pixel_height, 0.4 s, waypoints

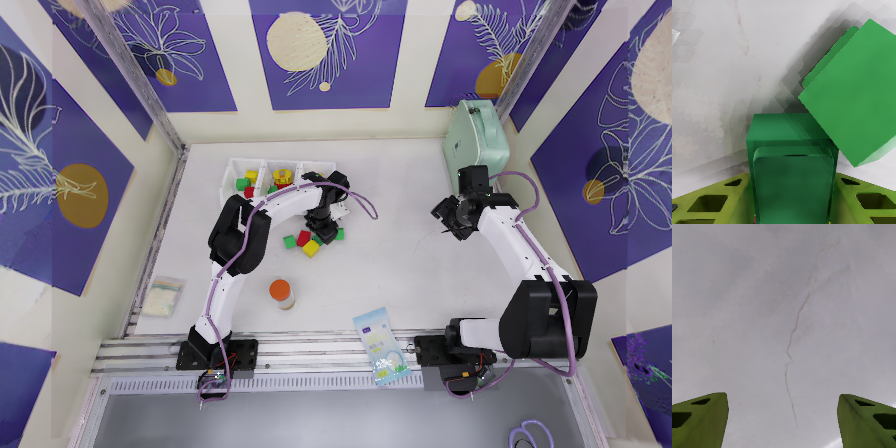R 298 728 434, 0 91 41, 70 29 -65, 50. L -55 837 449, -1 100 -1, 68 0 -73, 31. Camera 853, -1 86 51, 100 1 0

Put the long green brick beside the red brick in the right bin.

R446222124500500500501 L321223090501499499489
